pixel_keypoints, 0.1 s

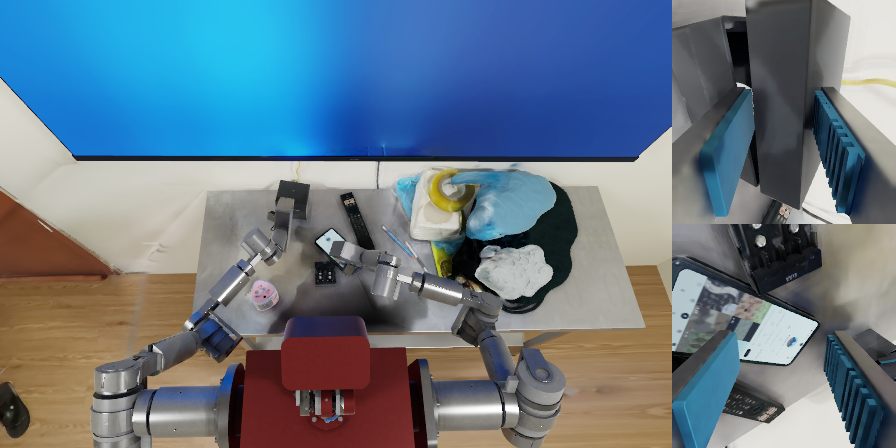R 16 96 1292, -39 3 92, -86 -37 -35, 45. L -154 -57 1387, 5 -49 87, 15 -86 -49, 29. Camera 1311, 1 -44 -90

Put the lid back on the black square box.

R522549500515553501495540499 L447505506453469505453484502
